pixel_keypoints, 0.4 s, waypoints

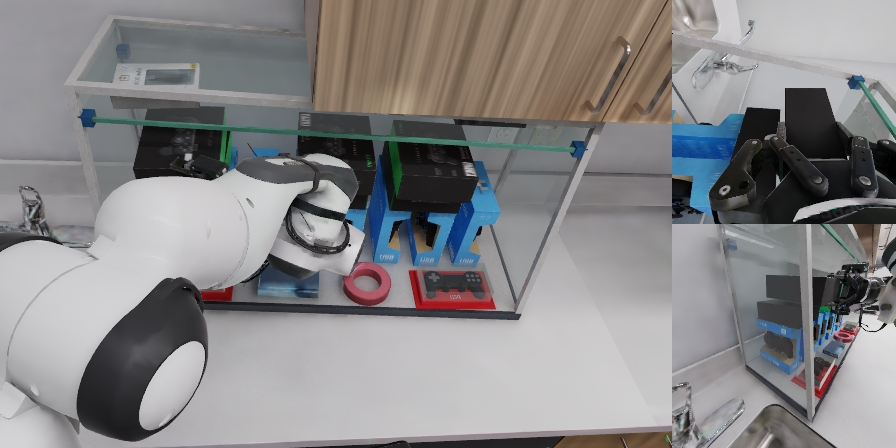R -272 -80 913, -90 -37 22, 8 -64 -76, 60. Camera 923, 10 -70 -71

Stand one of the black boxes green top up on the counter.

R405472486346446468343423500
